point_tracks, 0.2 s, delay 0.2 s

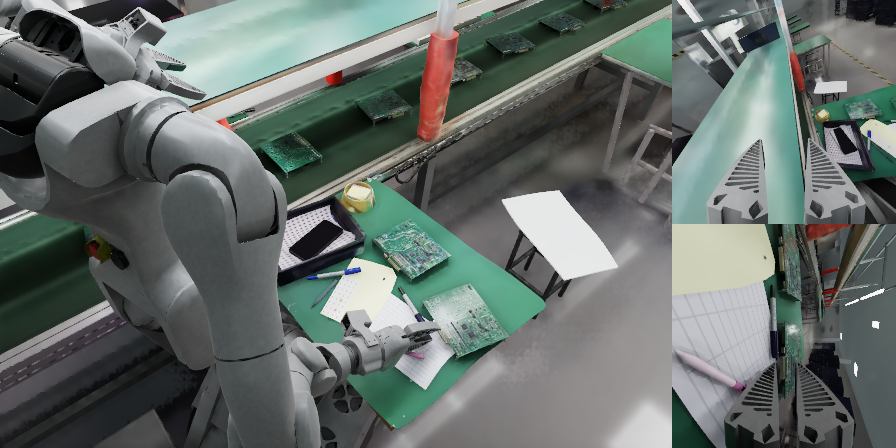R 214 248 1148, 78 -7 62, 37 -74 -55, 31. L -314 -307 1078, 43 -1 90, 57 78 -27, 76. Camera 1046, 0 -69 -73
0: (392.4, 344.1, 1.073)
1: (424.6, 339.6, 1.162)
2: (435.3, 325.7, 1.133)
10: (146.3, 65.2, 0.970)
11: (200.9, 96.6, 1.065)
12: (178.7, 65.2, 1.091)

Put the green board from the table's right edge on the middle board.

0: (398.1, 350.1, 1.072)
1: (429.7, 345.4, 1.161)
2: (440.8, 331.4, 1.132)
10: (146.3, 65.2, 0.970)
11: (201.1, 96.9, 1.065)
12: (178.5, 64.9, 1.091)
